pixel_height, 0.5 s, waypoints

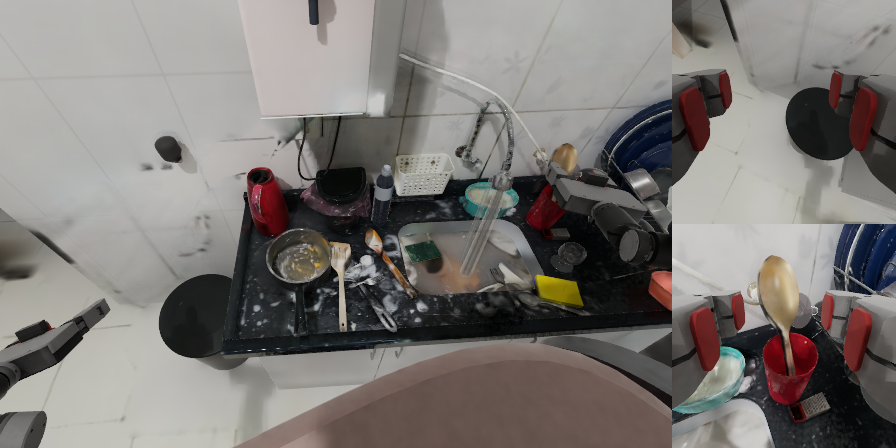R 658 607 671, 35 37 86, 93 -1 -38, 87. L -635 747 311, -32 68 66, 90 0 44, 106. Base. Head -24 52. Camera 833, 0 78 63, 100 0 0

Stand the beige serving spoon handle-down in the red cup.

R571167231502496497501 L076317085 B500500500
